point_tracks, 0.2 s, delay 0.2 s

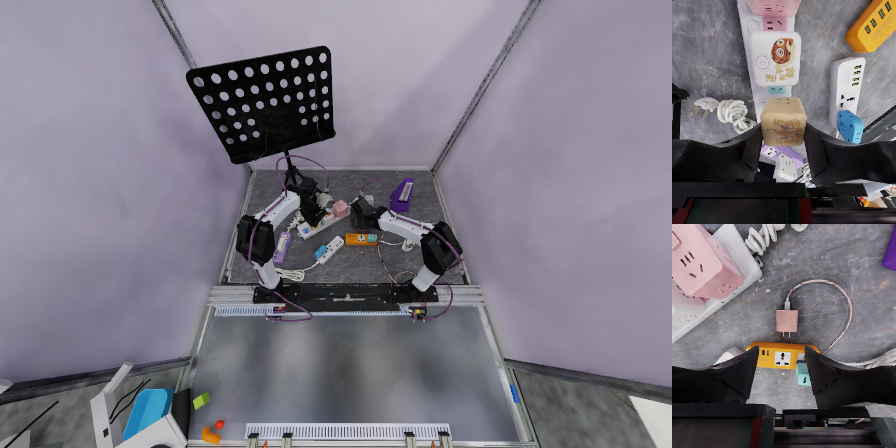R 127 4 972, -2 -8 100, 100 -1 2, 74. L -112 -17 961, 31 33 89, 55 70 -45, 58. Camera 941, -1 -48 -88
0: (366.1, 227.2, 0.852)
1: (352.2, 224.9, 0.971)
2: (371.4, 224.8, 0.973)
10: (301.5, 210.9, 0.854)
11: (317.0, 226.1, 0.944)
12: (309.1, 215.0, 0.978)

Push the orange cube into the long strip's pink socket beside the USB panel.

0: (366.9, 226.8, 0.863)
1: (353.8, 226.1, 0.983)
2: (372.5, 226.0, 0.983)
10: (300.3, 211.3, 0.855)
11: (315.1, 224.6, 0.951)
12: (308.6, 215.3, 0.977)
